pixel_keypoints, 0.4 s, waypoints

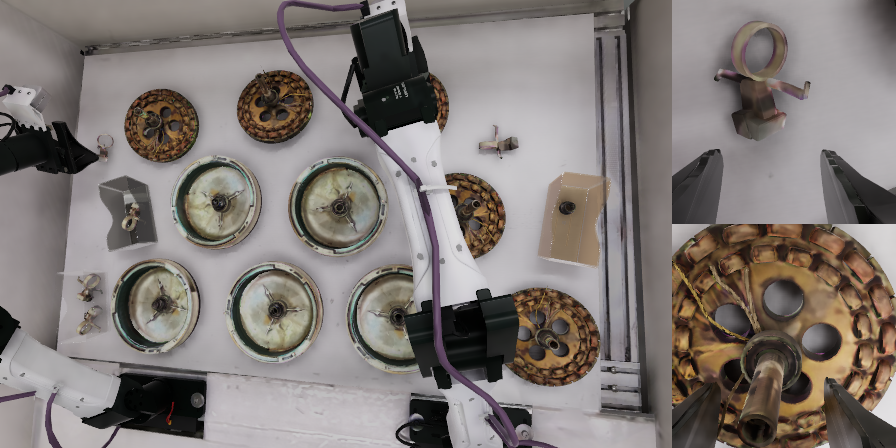R 108 -216 611, 17 -51 84, 93 -19 -30, 49. L -534 -150 760, 28 -45 85, 96 20 -21, 45. Camera 698, -19 -9 -98

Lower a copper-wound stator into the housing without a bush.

R561337521542320518585301515 L190422500261397499234390501
